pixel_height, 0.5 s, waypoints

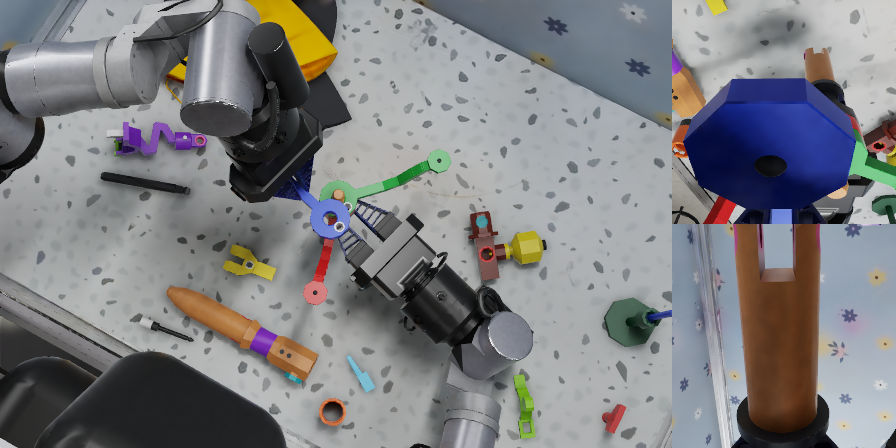R -2 1145 242, -72 0 70, -70 0 -72, 22. L -45 1036 236, 19 96 -19, 68 1 73, 12. Camera 1317, 0 98 18, 100 0 0

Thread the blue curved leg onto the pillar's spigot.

R334204172500500500478 L306191283502501501488
